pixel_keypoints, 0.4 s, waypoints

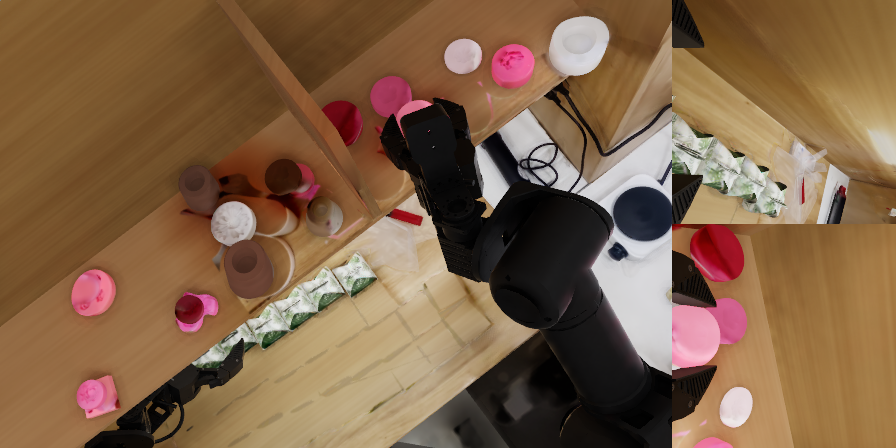R 111 -147 869, -14 -62 77, 93 -34 -10, 56. L -220 196 1248, 48 -58 66, 88 38 -30, 108. Camera 1309, -21 -25 -94

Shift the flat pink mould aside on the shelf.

R592366520541322516581291521
